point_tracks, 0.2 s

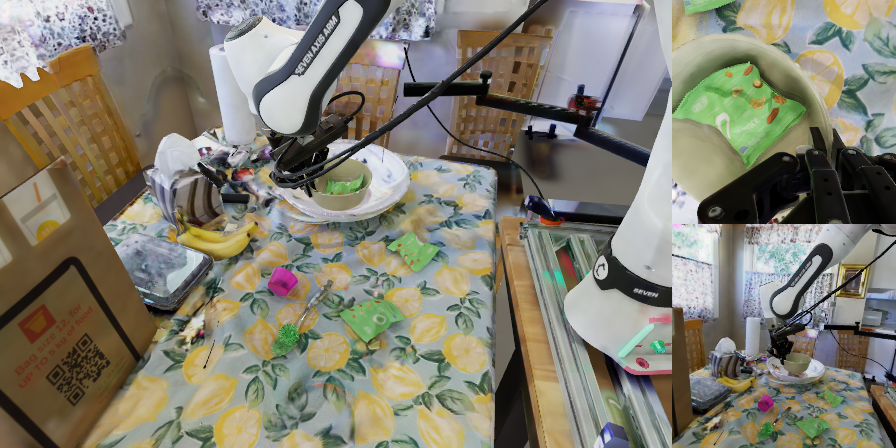R -55 -73 876, 24 64 72, -81 55 -21, 8. Camera 664, 0 -75 -66
0: (291.2, 144.3, 0.789)
1: (315.1, 185.7, 0.879)
2: (304.3, 192.7, 0.873)

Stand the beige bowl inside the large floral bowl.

0: (297.4, 123.8, 0.854)
1: (315.2, 164.2, 0.948)
2: (308.4, 169.1, 0.942)
